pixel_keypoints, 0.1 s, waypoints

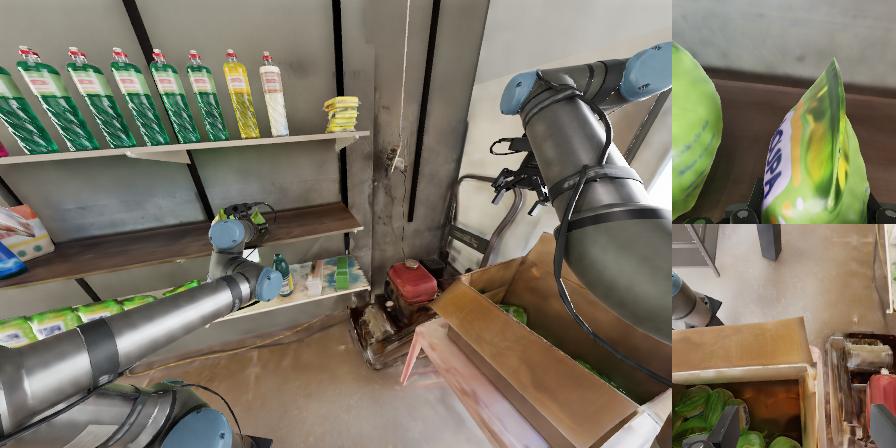R 482 -39 518, -33 89 30, -29 -40 87, 87. L -334 20 787, -16 -3 99, 95 -28 14, 57. Camera 761, -7 -90 -43

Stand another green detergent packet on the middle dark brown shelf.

R702415501699490492653469506 L412511502434503505409514499
